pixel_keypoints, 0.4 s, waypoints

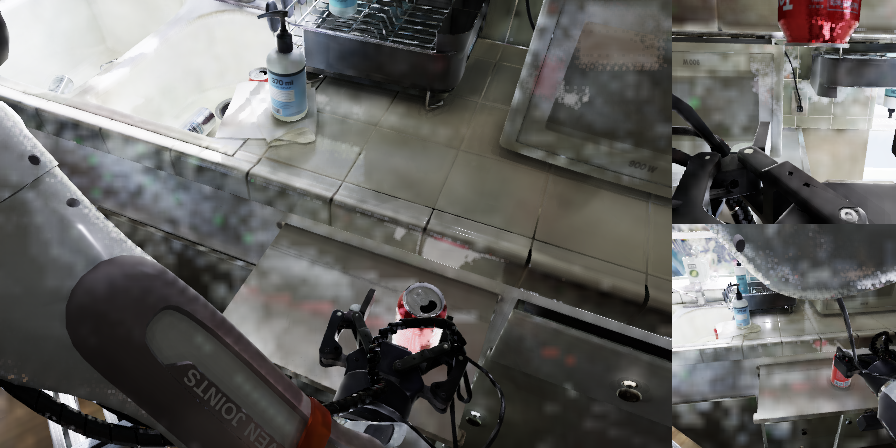R 86 95 587, 38 -64 67, -92 -29 25, 88. Camera 585, 0 -66 -75

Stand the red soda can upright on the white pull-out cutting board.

R542758502622648501530601503
